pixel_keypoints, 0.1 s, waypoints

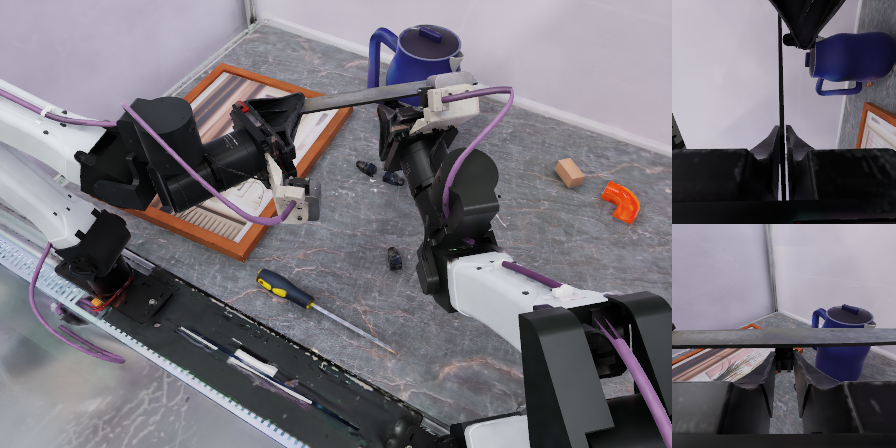R 73 -152 676, -27 -89 36, 95 -20 22, 19. L -46 -148 645, 82 -45 35, 0 61 79, 5. Camera 716, 0 -62 -78

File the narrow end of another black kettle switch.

R606442504581322510596320499 L376381502461332500460313507
